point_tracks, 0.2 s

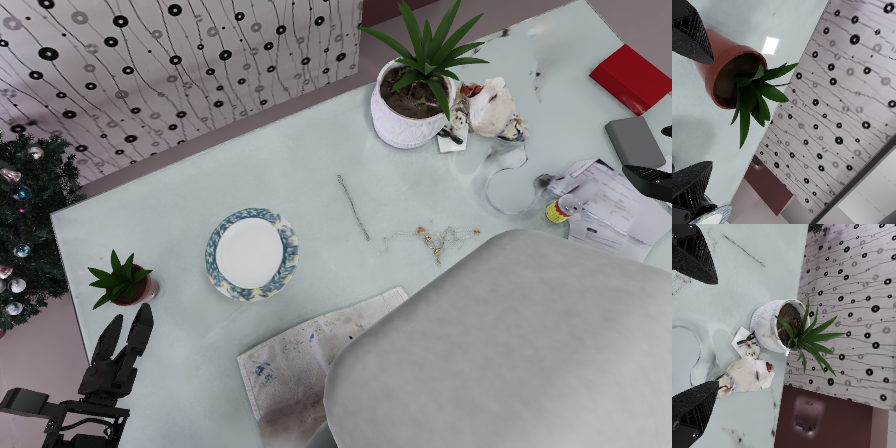R 451 -114 559, -52 -41 75, 77 -61 20, 92. L -392 159 727, 2 -82 58, 79 -34 -51, 92. Camera 858, 0 -31 -95
0: (745.2, 171.9, 0.469)
1: (614.3, 169.6, 0.548)
2: (659.8, 126.7, 0.570)
10: (111.9, 370.0, 0.657)
11: (149.8, 298.7, 0.698)
12: (120.1, 312.2, 0.755)

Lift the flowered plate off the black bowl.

10: (127.8, 372.7, 0.654)
11: (161.8, 299.8, 0.690)
12: (141.9, 316.0, 0.760)
